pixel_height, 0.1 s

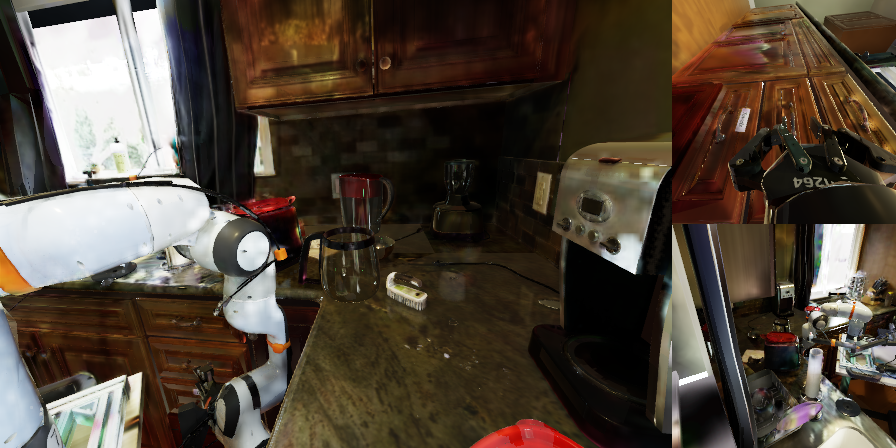R -454 644 666, -73 3 68, 4 -100 9, 45. Camera 733, -2 27 96, 100 6 0

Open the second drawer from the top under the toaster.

R199375076498500498499
